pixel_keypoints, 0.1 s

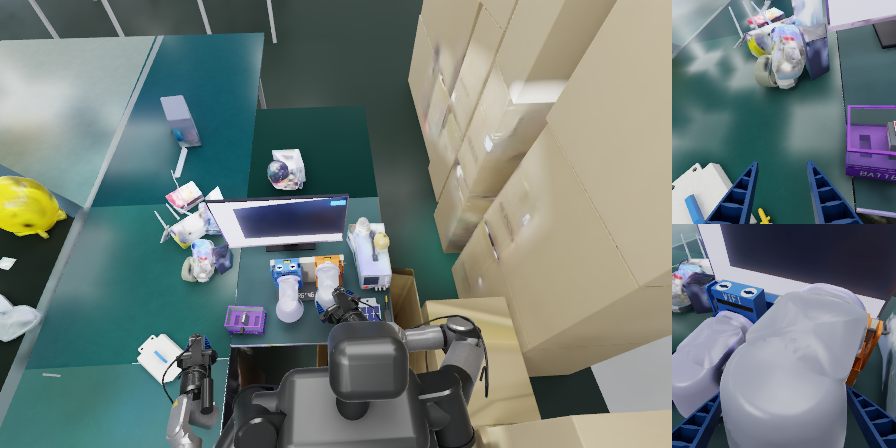R -21 260 1281, -48 -36 80, 84 -44 31, 93. L -477 402 1244, -29 -49 82, 95 -5 30, 37. Camera 1450, 0 -55 -83

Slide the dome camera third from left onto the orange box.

R511637500484617503505599497 L353713496358675500344682502
